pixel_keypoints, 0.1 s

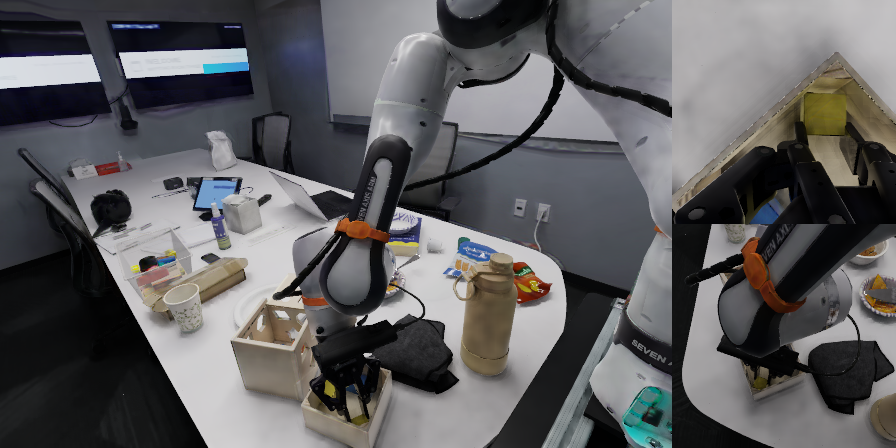R 37 351 597, 24 97 3, -92 24 -30, 30. Camera 603, -10 -90 -42

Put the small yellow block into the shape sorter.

R499658490520748484511755498
